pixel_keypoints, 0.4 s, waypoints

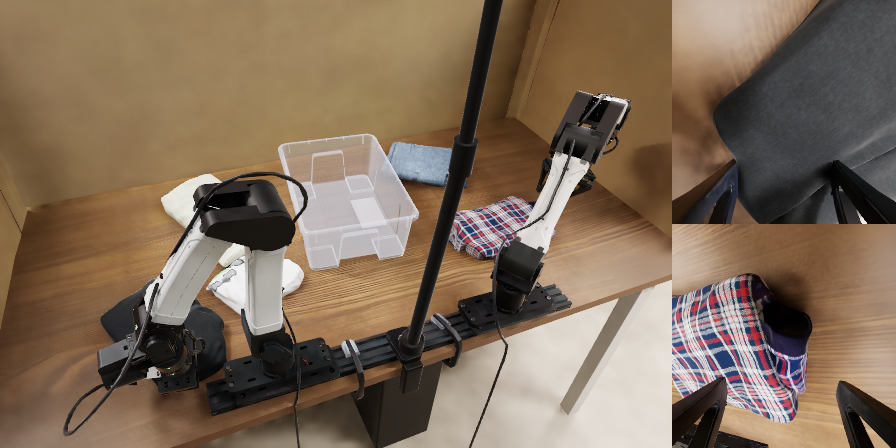R 561 -83 1288, -38 71 59, 92 28 27, 73. L -299 279 968, -13 40 91, -19 -91 38, 58. Camera 867, 0 -76 -65

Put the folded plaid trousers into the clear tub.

R746397500701445501728459499 L339710499347694495350731512
